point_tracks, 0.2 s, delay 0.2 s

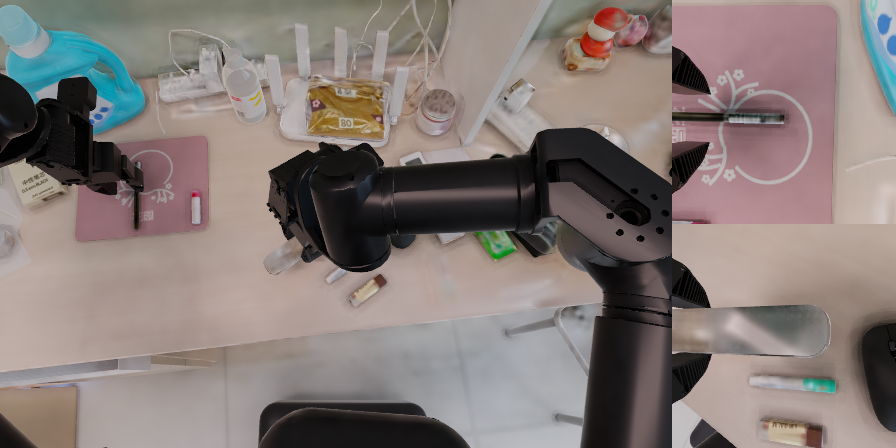R -61 34 772, -13 41 90, 60 76 -26, 36. L -404 -72 860, -1 24 97, 99 -11 3, 40. Camera 849, -1 -32 -95
0: (305.6, 213.7, 0.664)
1: (291.3, 231.4, 0.779)
2: (310.2, 256.6, 0.765)
10: (93.1, 163.5, 0.744)
11: (141.3, 184.9, 0.861)
12: (109.8, 188.4, 0.859)

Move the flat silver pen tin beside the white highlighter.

0: (306.6, 216.2, 0.676)
1: (294.2, 235.6, 0.790)
2: (309.3, 255.7, 0.779)
10: (93.1, 163.5, 0.744)
11: (141.4, 184.9, 0.861)
12: (109.7, 188.4, 0.859)
